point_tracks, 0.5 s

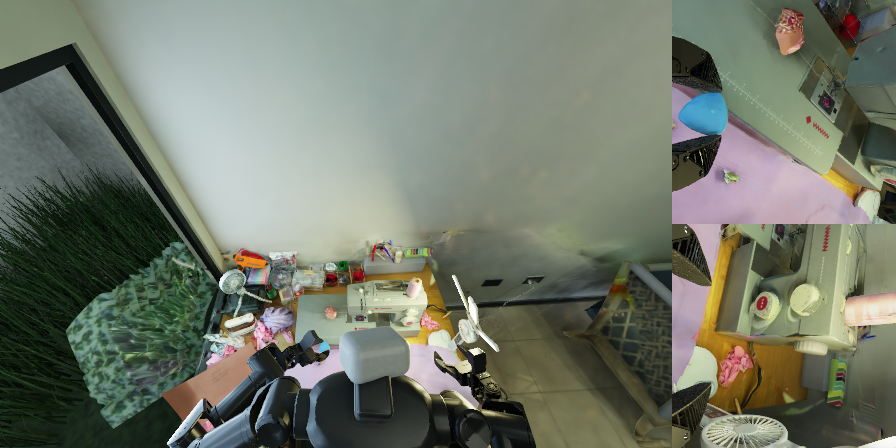R 441 500 1026, -16 -17 97, 97 -20 13, 92. L -50 554 1146, 57 19 80, 57 61 -55, 43. Camera 1338, -2 -68 -73
0: (464.2, 368.8, 0.909)
1: (432.1, 351.0, 1.019)
2: (457.5, 343.8, 1.033)
10: (307.2, 352.2, 1.050)
11: (328.7, 352.6, 1.129)
12: (321.1, 340.3, 1.163)

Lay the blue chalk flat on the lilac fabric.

10: (314.1, 385.8, 1.054)
11: (334.2, 384.5, 1.133)
12: (328.0, 373.3, 1.164)
